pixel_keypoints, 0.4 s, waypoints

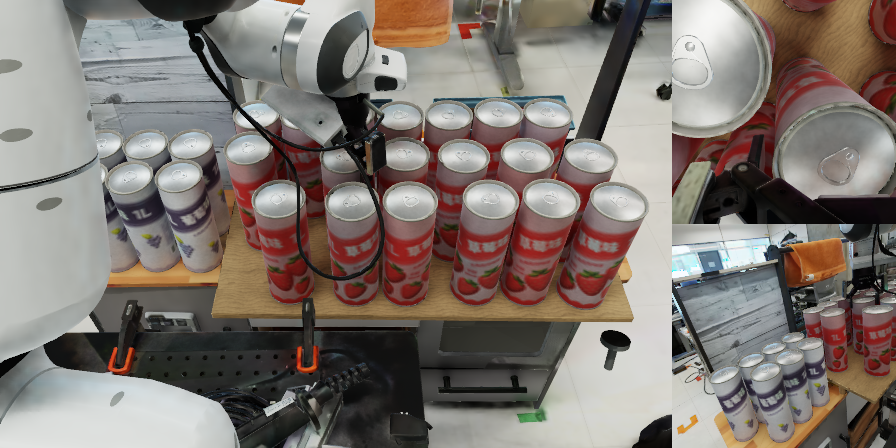R 16 -88 962, 4 67 75, -68 -53 51, 88. Camera 908, -4 -66 -75

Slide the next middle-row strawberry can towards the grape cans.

R508327500532440502488394499
